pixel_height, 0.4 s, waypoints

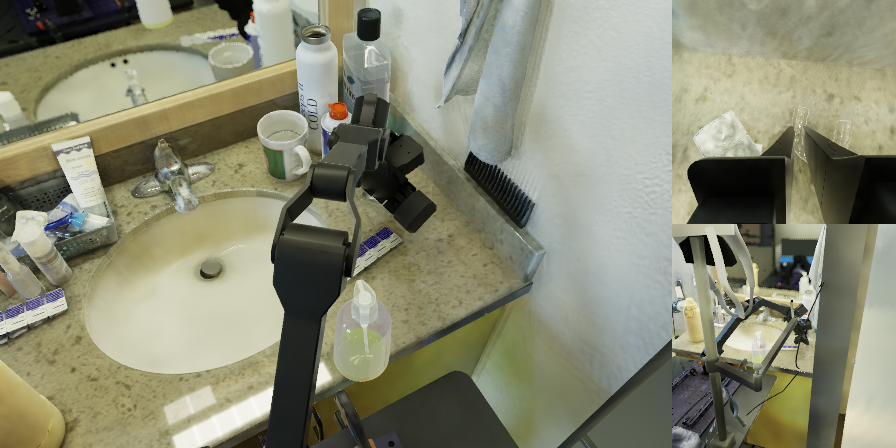R 114 702 634, 47 82 31, 57 -1 -82, 6. Camera 725, -1 77 64, 100 1 0

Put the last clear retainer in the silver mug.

R400192048501500500494
